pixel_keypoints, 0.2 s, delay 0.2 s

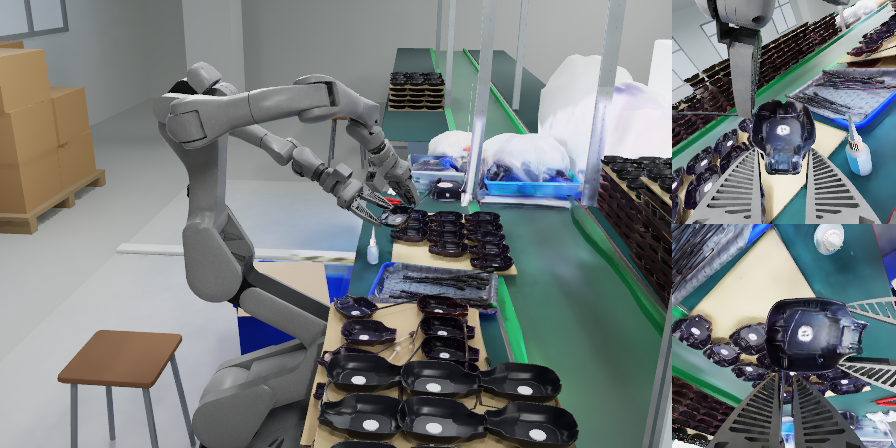R 236 -69 2100, 49 63 61, -70 -13 70, 16. L 152 -26 2139, 79 54 -30, -61 62 -48, 63. Camera 829, 0 -94 -34

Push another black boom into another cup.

R557420484580461483568458486 L508464501537499511542488506
